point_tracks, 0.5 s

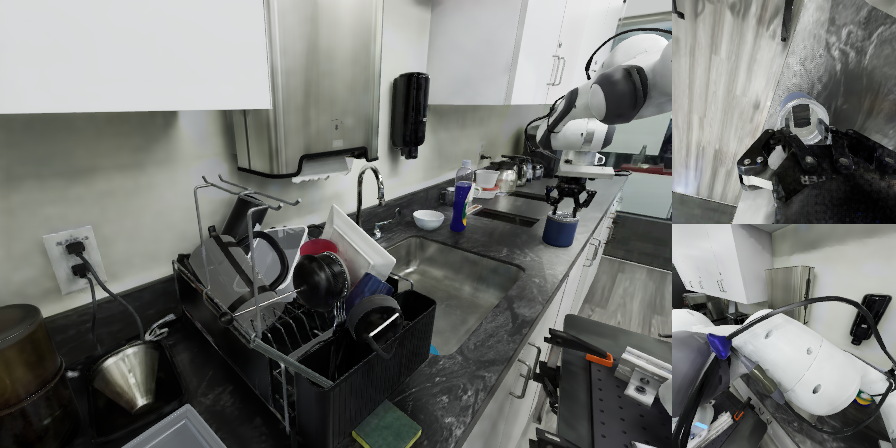R 772 -31 1094, 1 94 34, -91 -14 40, 52. Camera 464, 0 -94 -35
0: (572.2, 179.8, 1.054)
1: (576.4, 216.1, 1.080)
2: (551.3, 213.5, 1.108)

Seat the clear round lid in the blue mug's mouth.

0: (571.1, 180.3, 1.061)
1: (578.3, 216.7, 1.085)
2: (547.1, 213.3, 1.120)
